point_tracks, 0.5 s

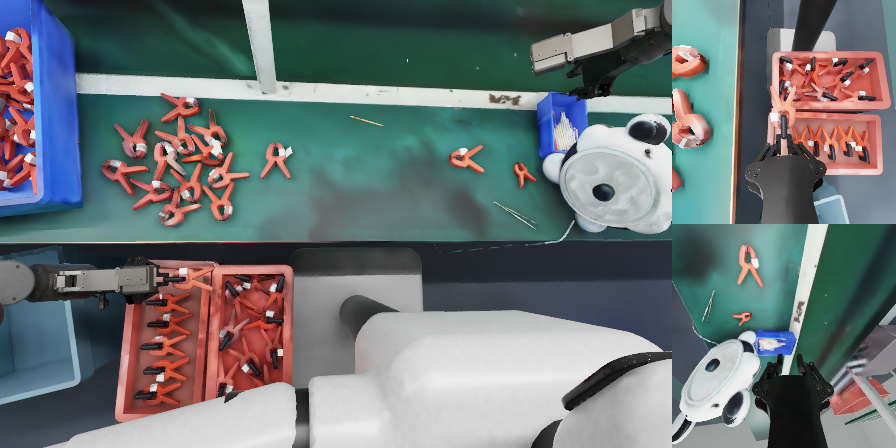R 425 -251 606, 9 -4 100, -13 -99 -3, 26. L -353 113 697, 43 12 89, 2 99 -14, 10. Camera 718, 10 -13 -99
0: (626.2, 51.4, 0.487)
1: (576.6, 95.6, 0.607)
2: (573.7, 69.9, 0.606)
10: (102.1, 281.1, 0.590)
11: (163.0, 287.0, 0.695)
12: (163.8, 272.0, 0.700)

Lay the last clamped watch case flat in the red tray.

0: (626.2, 51.4, 0.487)
1: (576.6, 95.7, 0.607)
2: (573.6, 69.9, 0.606)
10: (92.0, 284.6, 0.631)
11: (149.9, 287.0, 0.739)
12: (150.6, 277.7, 0.741)
